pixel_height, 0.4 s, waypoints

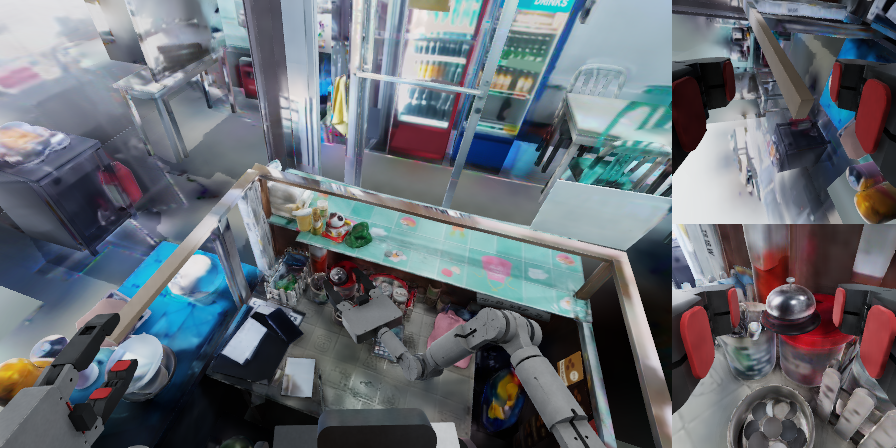R 31 1090 766, -42 28 86, 90 2 43, 106. L -462 702 325, -5 36 93, 1 93 -36, 106. Camera 1241, 1 71 70, 100 -1 0

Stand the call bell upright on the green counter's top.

R338271140501501500500 L117344539500500500500
